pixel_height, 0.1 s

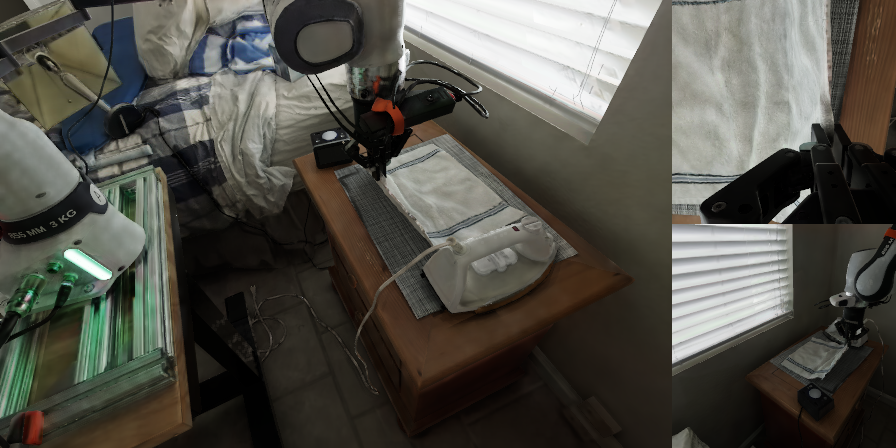R 27 412 497, -1 100 0, -92 -1 -40, 9. Camera 542, -10 74 67, 99 14 0

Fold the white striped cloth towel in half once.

R379165145500502499491
